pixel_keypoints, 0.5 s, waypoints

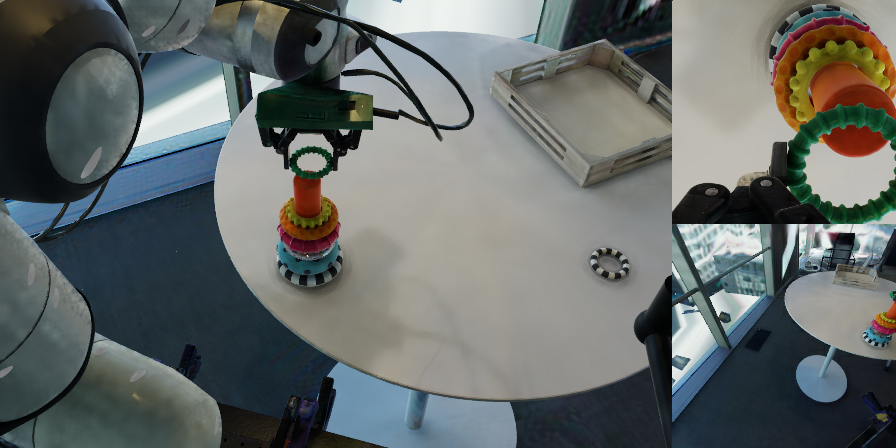R -34 -87 969, -2 65 76, -100 -3 1, 63. Camera 881, 0 -66 -75

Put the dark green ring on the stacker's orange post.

R469311489486413489456412489
